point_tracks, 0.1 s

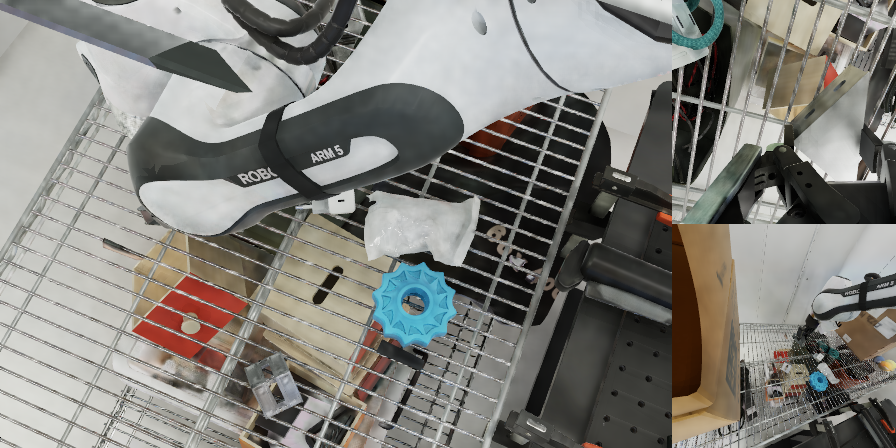R -146 -32 893, 1 41 91, -9 91 -41, 54. Camera 845, 0 -38 -92
0: (173.8, 133.9, 0.783)
1: (199.9, 160.8, 0.908)
2: (188.6, 225.3, 0.877)

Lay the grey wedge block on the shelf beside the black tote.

0: (169.5, 133.0, 0.781)
1: (193.0, 171.6, 0.899)
2: (186.7, 206.3, 0.884)
